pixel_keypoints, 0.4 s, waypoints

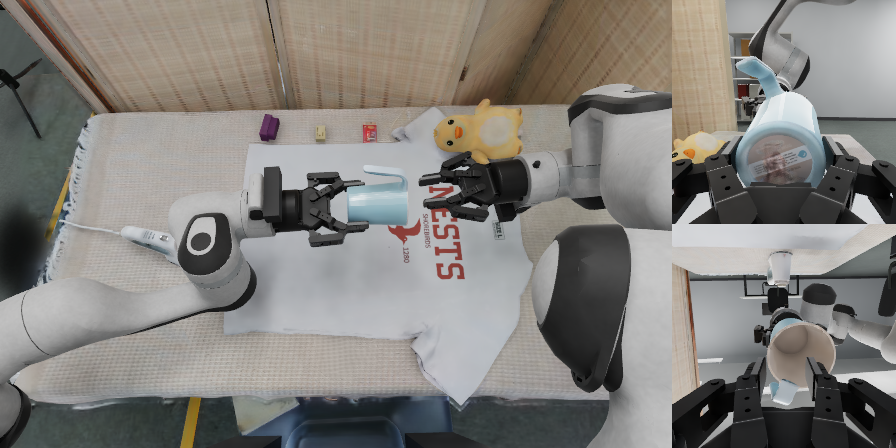R 170 -58 688, -99 13 4, 10 90 -42, 36. L 43 -33 685, 100 -7 -2, 6 91 -41, 67. Camera 842, -3 -40 -92

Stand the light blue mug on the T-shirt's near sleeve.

R658432522590421513596465512 L456479501524491516522456492
